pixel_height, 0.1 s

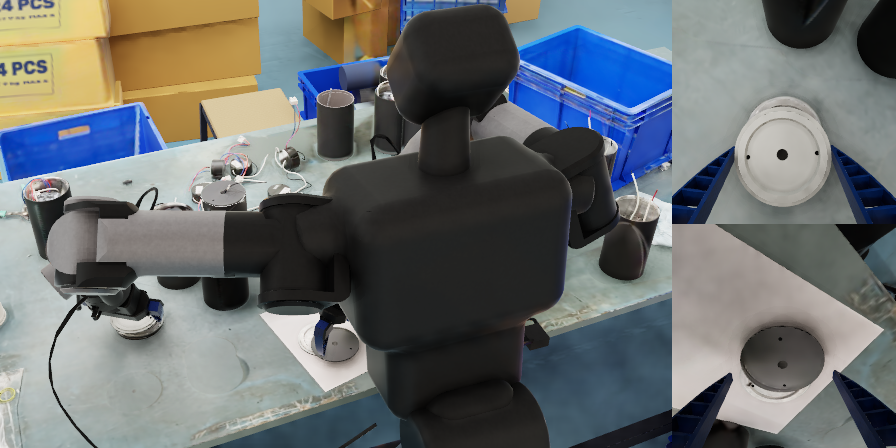R -3 1122 1160, -13 99 7, -45 0 -89, 102. L -397 1122 1204, 9 88 47, 98 0 -19, 93. Camera 1163, 0 60 80, 100 0 0

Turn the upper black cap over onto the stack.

R335335034500500501501 L135315035499500500490
